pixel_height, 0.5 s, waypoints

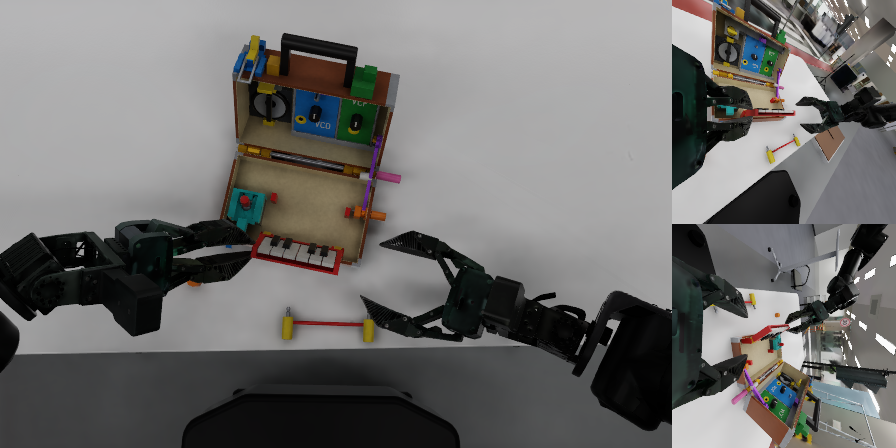R 59 777 74, -88 34 34, 36 0 93, 72. L -106 758 101, 76 62 19, -16 46 -87, 14. Camera 843, 2 98 17, 100 -2 0

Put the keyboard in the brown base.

R369270066500500500499 L243261073540500491486
